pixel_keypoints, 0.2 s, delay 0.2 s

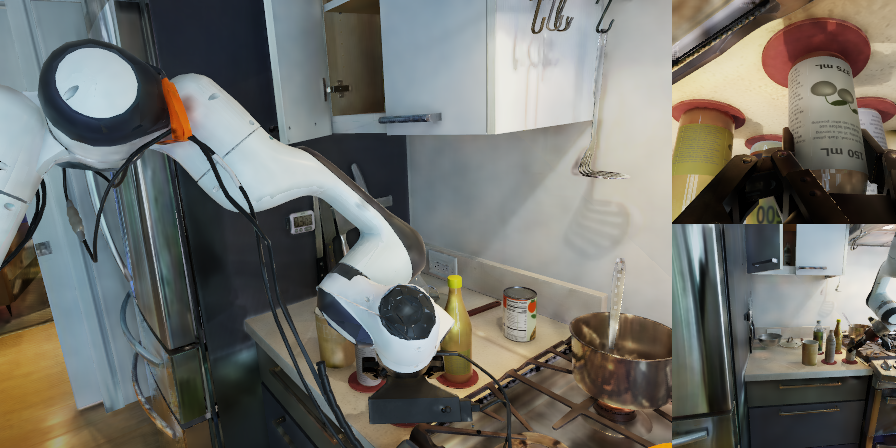R 123 286 818, 11 53 84, -99 5 10, 49. Camera 565, -9 -97 -25

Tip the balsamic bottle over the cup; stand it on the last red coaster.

R567707502574732504559732499
